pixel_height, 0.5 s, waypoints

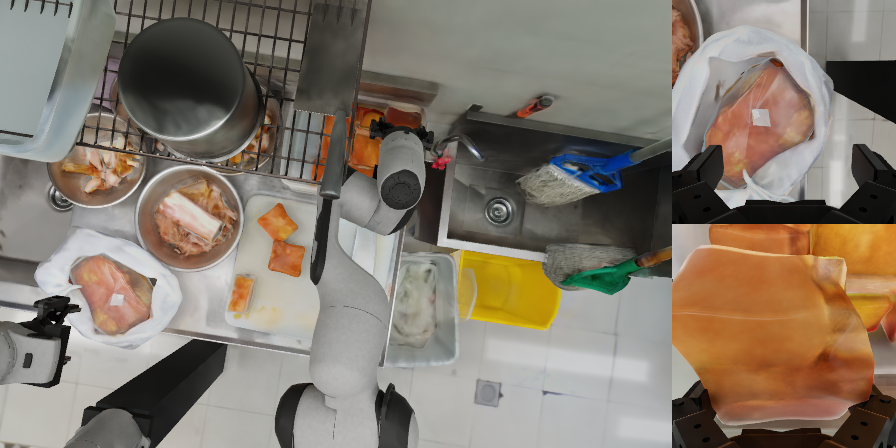R 160 976 288, 14 80 59, -98 2 20, 80. L -498 809 -163, 1 100 -4, -15 -4 -99, 85. Camera 1118, 1 100 6, 100 -1 0

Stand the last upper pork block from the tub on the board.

R386197161497486502499
